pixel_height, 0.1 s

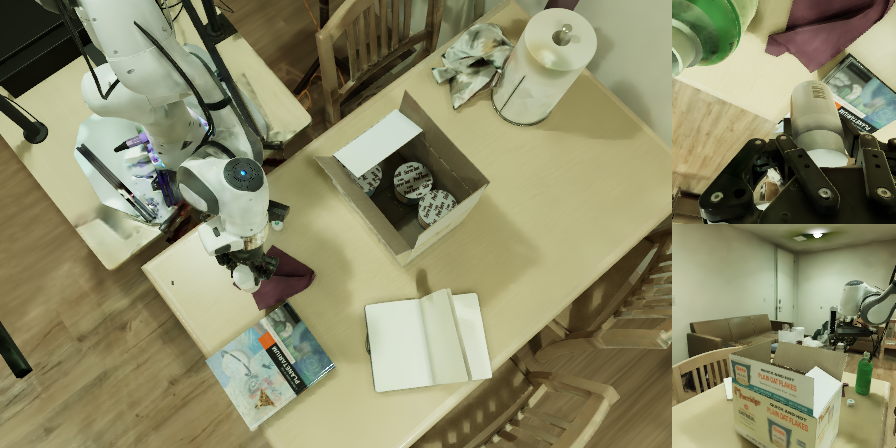R -197 1210 236, -12 93 -34, 95 1 -31, 51. Camera 1401, 0 96 28, 100 0 0

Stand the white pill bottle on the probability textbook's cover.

R246299172501498498461
